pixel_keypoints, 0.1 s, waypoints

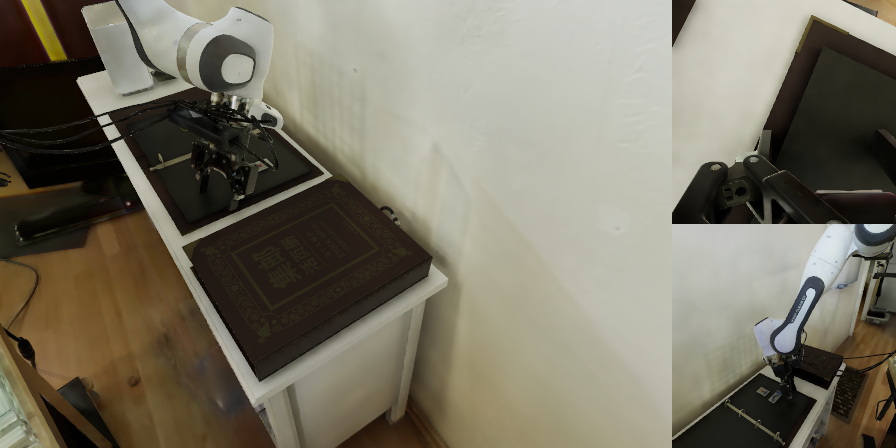R -236 -49 865, -28 87 41, -84 -43 32, 76. Camera 570, -3 -72 -69

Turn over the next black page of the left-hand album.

R390374508397472510363445507
